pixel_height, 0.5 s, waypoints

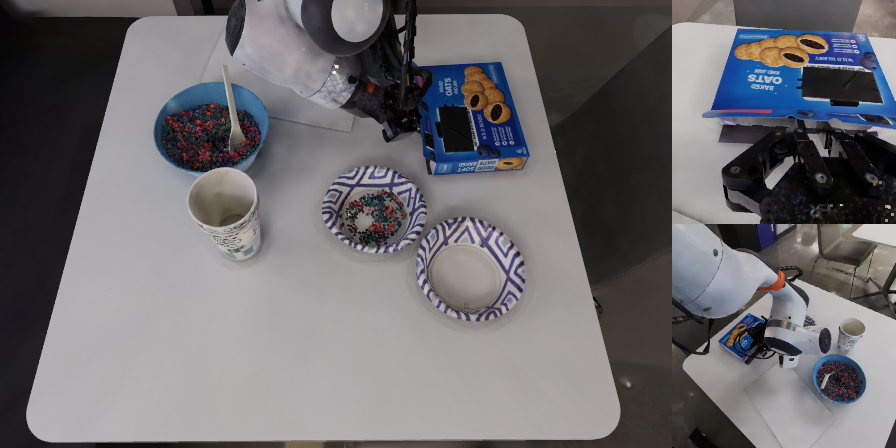R 139 645 518, 78 63 7, 9 0 -100, 22. Camera 669, 0 89 45, 100 0 0

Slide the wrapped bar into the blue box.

R421120022501501503500
